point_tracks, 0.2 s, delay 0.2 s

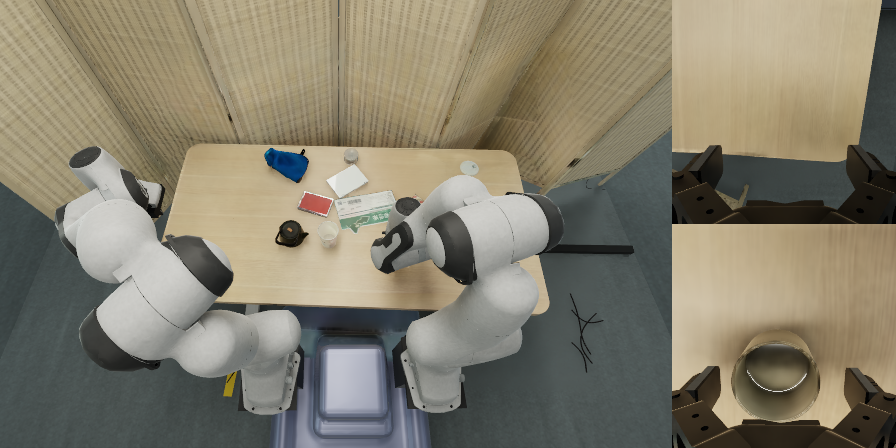R 200 107 1230, 1 48 88, -1 88 -48, 85. L -538 8 1042, 2 47 88, 3 88 -47, 85. Camera 1173, -1 -47 -88
0: (397.4, 239.6, 1.124)
1: (391.7, 241.0, 1.255)
2: (393.6, 268.4, 1.205)
10: (135.1, 206.1, 0.936)
11: (152.3, 242.6, 1.018)
12: (159.9, 211.5, 1.067)

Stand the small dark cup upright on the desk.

0: (397.8, 239.4, 1.130)
1: (392.6, 246.0, 1.250)
2: (393.8, 262.0, 1.222)
